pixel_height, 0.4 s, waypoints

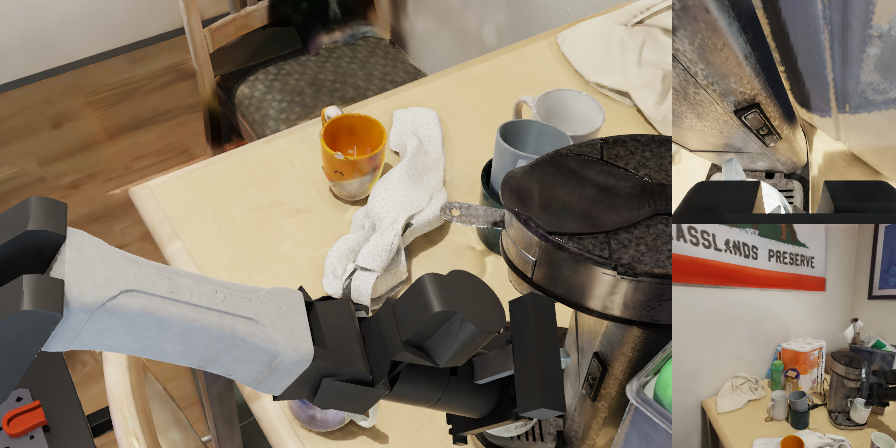R 171 701 396, 83 54 14, -2 27 -96, 9. Camera 805, 0 74 67, 100 0 0

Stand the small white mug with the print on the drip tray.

R518407096502498500491
